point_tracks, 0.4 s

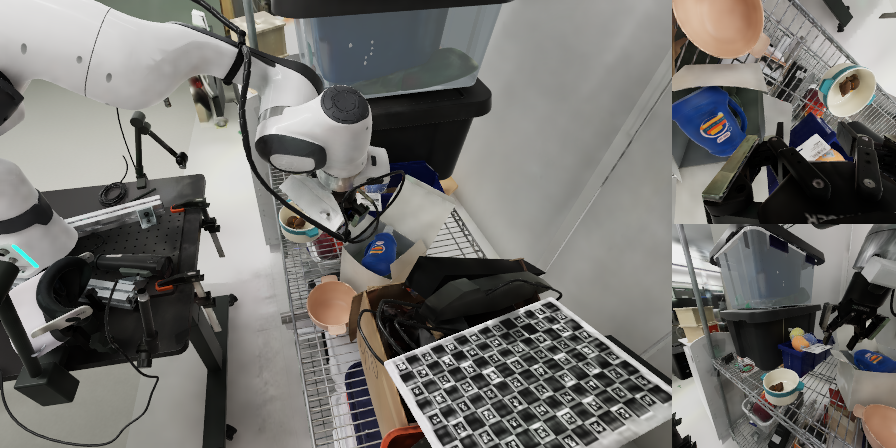R 3 -26 832, -3 42 91, -74 -62 26, 64. Camera 776, 0 -70 -72
0: (339.4, 185.0, 0.723)
1: (351.5, 224.2, 0.821)
2: (323.7, 201.0, 0.843)

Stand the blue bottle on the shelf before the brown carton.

0: (355.7, 166.4, 0.748)
1: (368.4, 214.6, 0.819)
2: (348.6, 206.0, 0.845)
